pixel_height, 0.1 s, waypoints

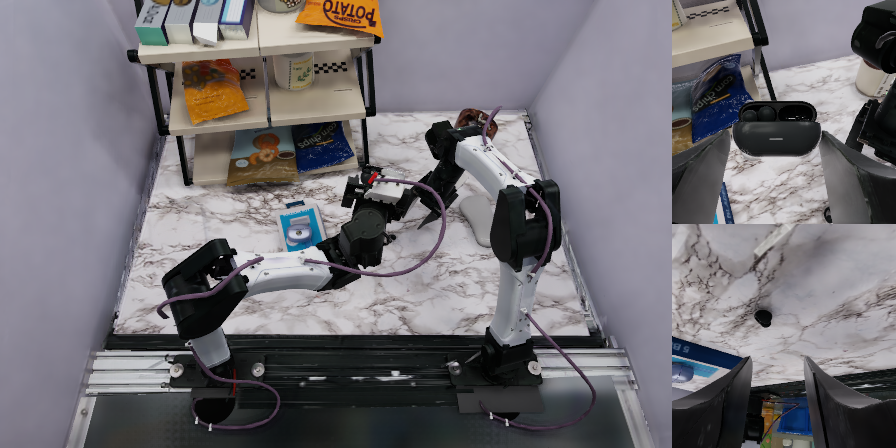R 207 879 532, -20 98 -8, 75 10 -65, 42. L 91 708 515, 18 -5 98, 98 10 -17, 69. Camera 959, 1 86 50, 100 -1 0

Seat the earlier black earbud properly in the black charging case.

R407225058486513503499 L375171292521502488459
